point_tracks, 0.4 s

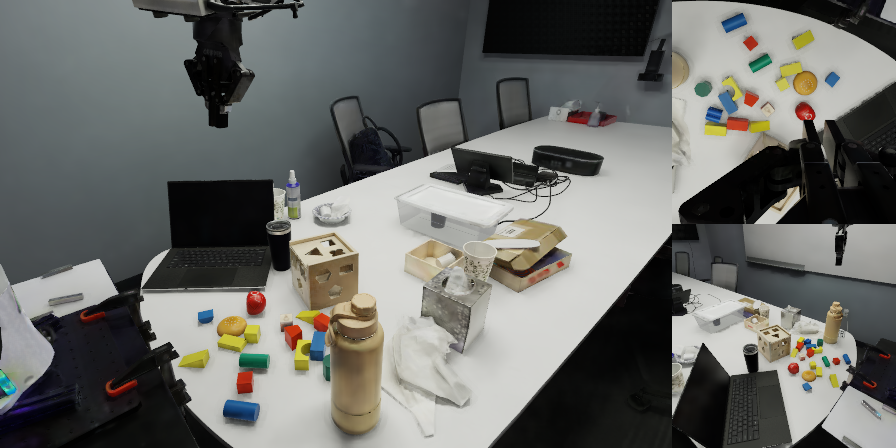R -193 -172 632, -13 90 42, -84 -32 44, 12. Camera 635, -1 -90 -44
0: (218.2, 38.6, 0.582)
1: (225.1, 121.0, 0.625)
2: (211.5, 117.1, 0.639)

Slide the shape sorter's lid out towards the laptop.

0: (272.0, 75.2, 0.699)
1: (276.0, 141.7, 0.747)
2: (266.3, 140.4, 0.750)
